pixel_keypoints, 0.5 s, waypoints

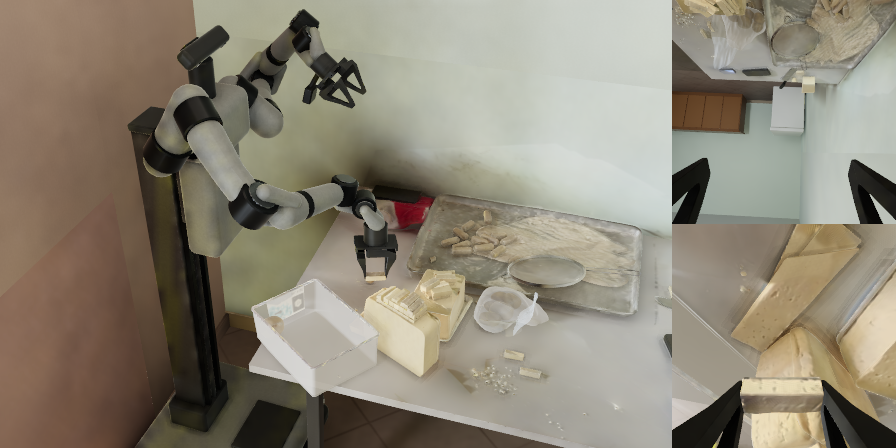R 96 121 1899, 1 90 44, 100 -3 4, 47. L 51 -321 1955, 72 68 13, 33 -50 80, 89. Camera 1317, 0 -83 -56

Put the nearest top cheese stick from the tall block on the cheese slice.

R539539520527602520551603518
